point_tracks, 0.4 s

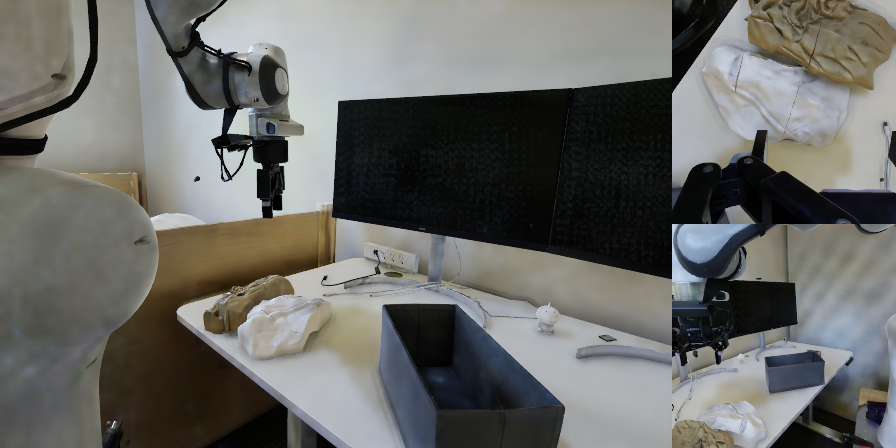R -142 -22 826, 0 98 21, 7 -21 97, 88. Camera 403, 3 -98 -19
0: (271.1, 160.3, 0.800)
1: (266.8, 219.0, 0.773)
2: (278.4, 210.1, 0.878)

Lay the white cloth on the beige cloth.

0: (269.6, 157.2, 0.799)
1: (263.4, 215.5, 0.769)
2: (275.4, 208.1, 0.874)
